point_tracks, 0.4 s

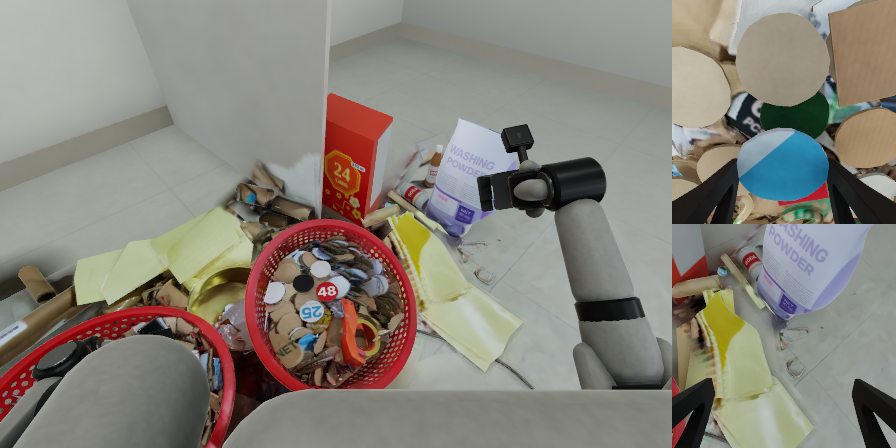R 347 -72 679, 14 -8 99, 97 -17 -15, 89. L -411 325 676, 1 69 73, 55 61 -58, 55. Base. Camera 914, 0 -70 -72
0: (531.8, 187.0, 0.561)
1: (478.0, 193.7, 0.687)
2: (534.0, 183.9, 0.671)
10: (104.2, 360.5, 0.589)
11: (138.3, 400.1, 0.655)
12: (131.1, 367.6, 0.698)
base: (0.000, 0.000, 0.000)

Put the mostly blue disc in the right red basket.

0: (531.7, 187.1, 0.561)
1: (478.0, 193.7, 0.688)
2: (533.7, 184.0, 0.672)
10: (131.2, 335.3, 0.579)
11: (162.9, 374.5, 0.650)
12: (154.3, 344.8, 0.688)
base: (0.000, 0.000, 0.001)
